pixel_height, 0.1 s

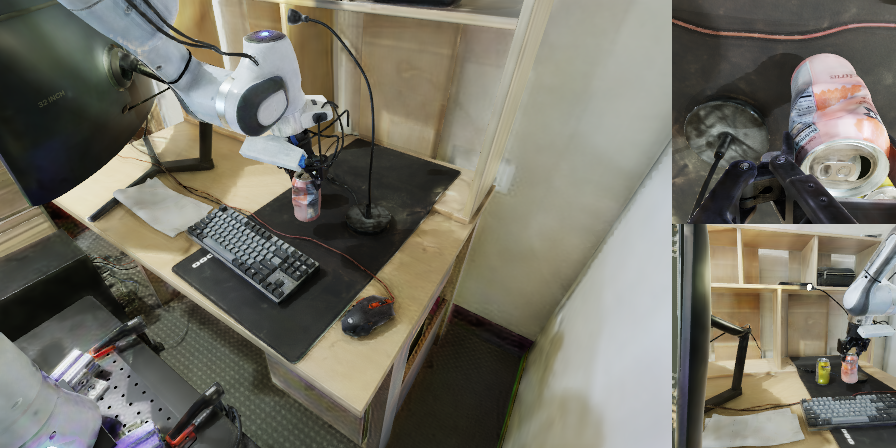R -75 476 709, 13 97 19, -87 2 49, 64. Camera 627, 0 65 76, 100 1 0

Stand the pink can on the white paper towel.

R304179162502500501499
